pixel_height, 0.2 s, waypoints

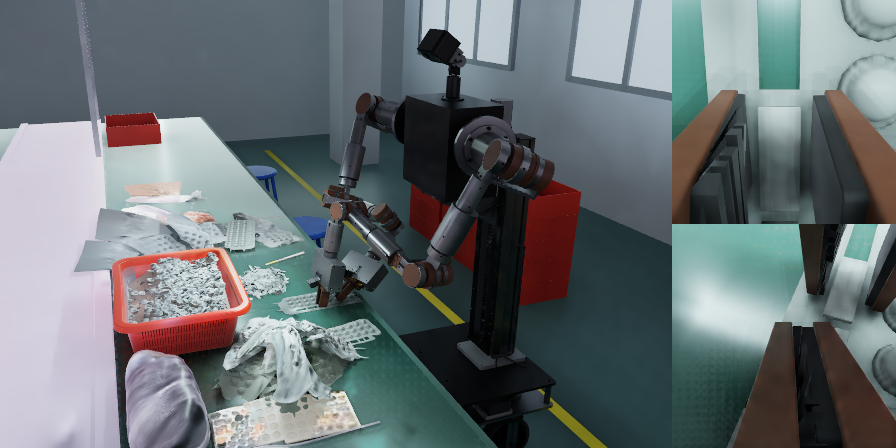R 15 851 1699, -62 56 -55, -66 0 75, 0. L -42 860 1678, -17 98 -8, -37 1 93, 15. Camera 876, 0 34 94, 100 0 0

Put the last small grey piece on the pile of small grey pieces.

R341296025 L322301016500500500499
